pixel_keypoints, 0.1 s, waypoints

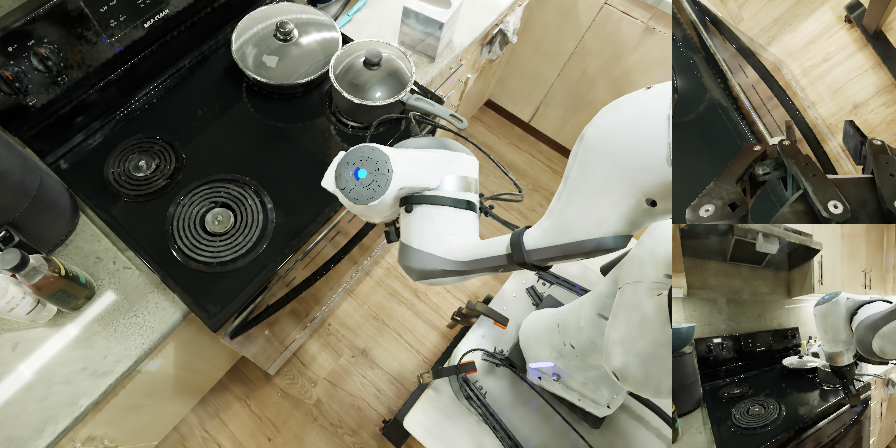R 101 -28 840, 21 8 97, 24 96 -13, 46. Camera 866, 0 -41 -91

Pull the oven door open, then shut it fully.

R534507534531480528546529534
